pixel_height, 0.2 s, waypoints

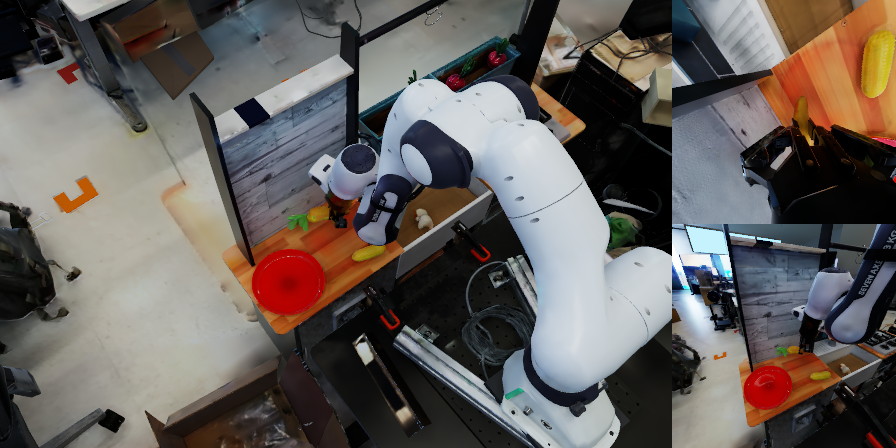R -14 1238 790, -18 96 23, 11 25 -96, 21. Camera 1414, 0 85 52, 100 0 0

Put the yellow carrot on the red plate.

R335213186501500499479
